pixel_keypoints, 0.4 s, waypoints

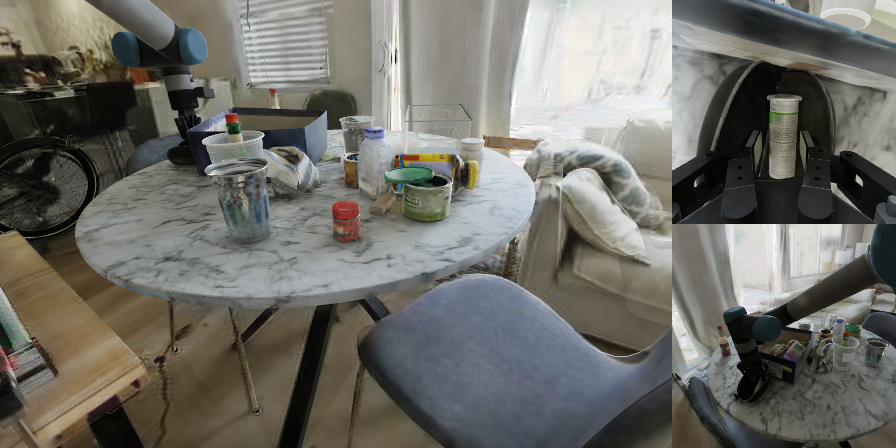R -421 -231 986, 12 94 31, 3 31 -95, 36. Camera 264, -6 -89 -45

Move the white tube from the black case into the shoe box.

R352331505365392500359394509
